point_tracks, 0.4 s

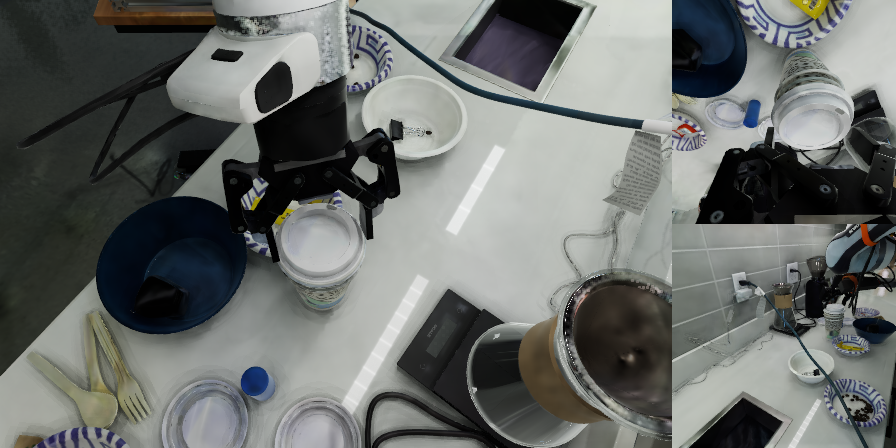R -14 20 418, 10 77 64, 97 -23 12, 88. Camera 540, 0 -46 -89
0: (303.9, 133.8, 0.342)
1: (267.2, 258.0, 0.411)
2: (374.8, 232.2, 0.425)

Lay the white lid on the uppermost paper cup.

0: (303.5, 130.3, 0.341)
1: (266.9, 255.3, 0.411)
2: (375.0, 229.4, 0.424)
